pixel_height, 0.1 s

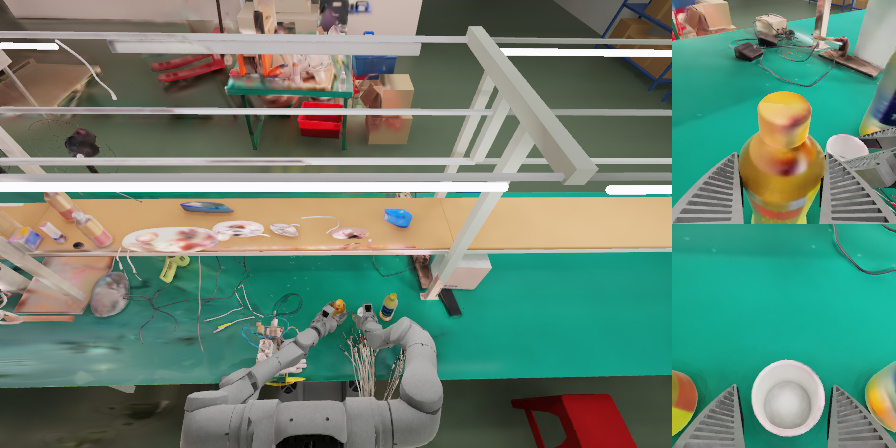R 168 1530 607, -4 81 58, 100 0 7, 88. L 44 1443 603, 46 56 69, 83 0 -55, 79. Camera 1576, 1 79 62, 100 -2 0

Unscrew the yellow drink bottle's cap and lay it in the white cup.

R364311083498496499495 L339308133500500500493
